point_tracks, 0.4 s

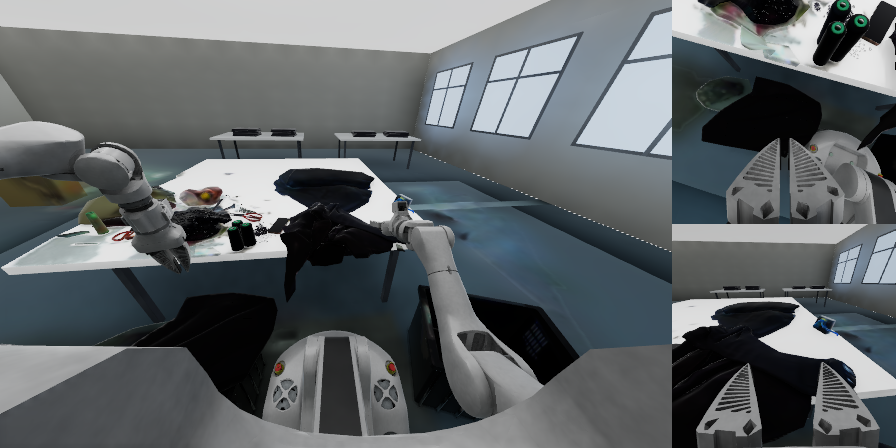R 223 -7 876, -4 -11 99, 100 -1 4, 118. L -478 137 598, -9 76 64, 92 -18 35, 14. Base. Camera 587, 2 -86 -51
0: (393.9, 225.6, 0.757)
1: (369.9, 222.7, 0.873)
2: (399.8, 222.4, 0.879)
10: (163.9, 241.0, 0.520)
11: (189.0, 266.6, 0.604)
12: (176.0, 269.5, 0.592)
base: (0.000, 0.000, 0.000)

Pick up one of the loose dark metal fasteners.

0: (393.9, 225.5, 0.757)
1: (369.8, 222.7, 0.873)
2: (399.9, 222.3, 0.879)
10: (164.0, 241.0, 0.520)
11: (189.4, 266.5, 0.604)
12: (175.7, 269.5, 0.592)
base: (0.019, -0.003, -0.040)
